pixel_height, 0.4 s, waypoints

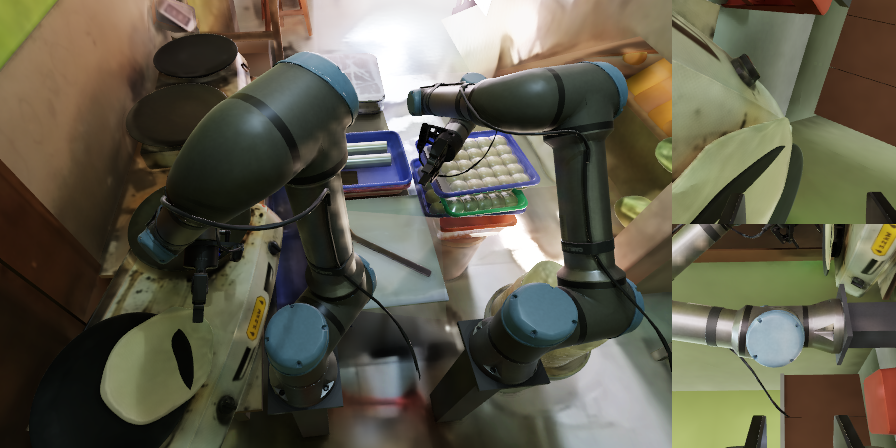R 241 744 730, -56 0 -83, 1 100 0, 41. L -309 801 343, 1 45 -89, 34 -84 -42, 70. Camera 1013, 0 80 61, 100 0 0

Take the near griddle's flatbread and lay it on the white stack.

R425176269500500500499 L207296168467569471500
